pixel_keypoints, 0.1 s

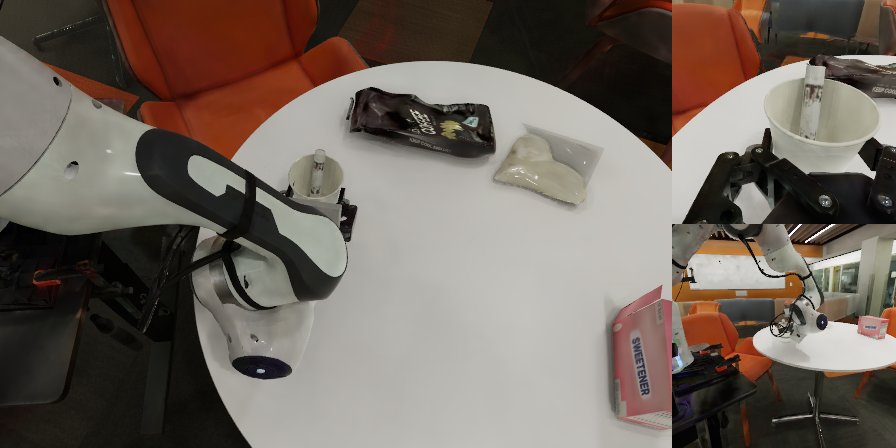R -31 -59 783, 16 -66 74, 99 14 -8, 82. Camera 723, 1 -48 -88

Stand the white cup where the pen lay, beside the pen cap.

R460527425448443433508456434
